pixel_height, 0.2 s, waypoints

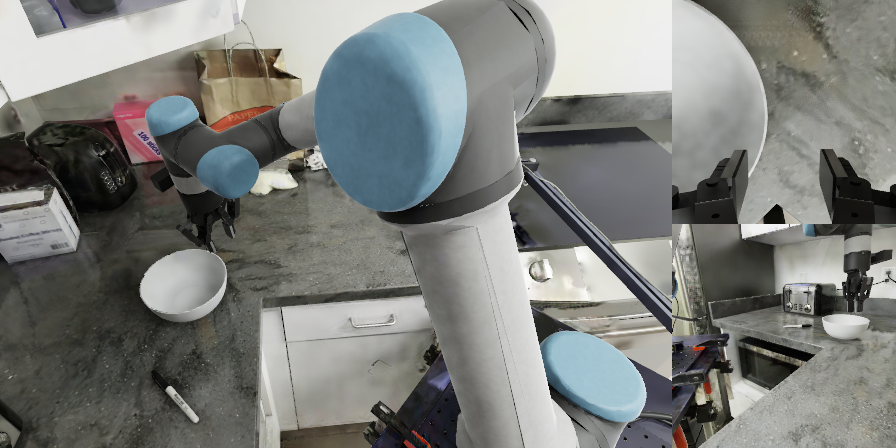R -234 595 615, 5 99 9, 63 -11 77, 40. Camera 723, 0 67 74, 100 0 0

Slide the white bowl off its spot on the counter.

R167273121504489494499
